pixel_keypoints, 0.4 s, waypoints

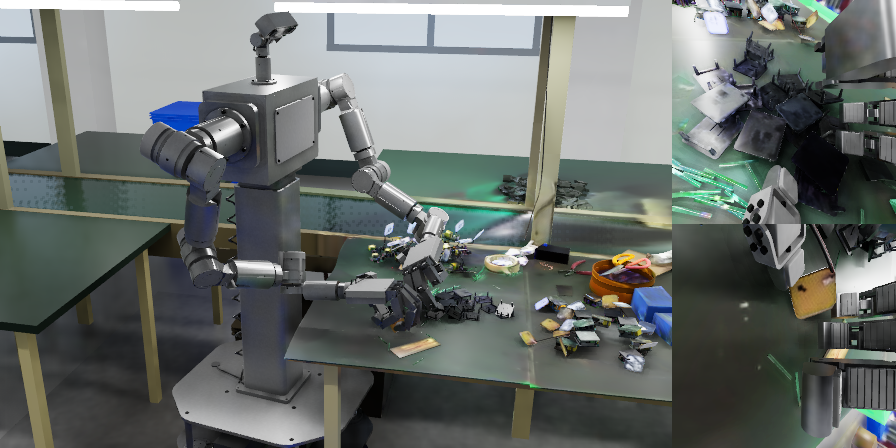R 156 252 1782, 37 86 35, -63 -5 78, 30, tips -58 -69 135, -69 -116 136, -36 -112 119, -6 -90 64. L 257 202 1899, 37 88 28, 4 29 -96, 59, tips -59 77 133, -67 141 126, -47 171 130, -11 105 33. Base. Camera 867, 0 -94 -34

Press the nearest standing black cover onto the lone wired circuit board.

R545589500567650502555645498t500500500i500501500m500500500r500500500 L580554500598619501593604497t500501499i501498499m501498500r500500500
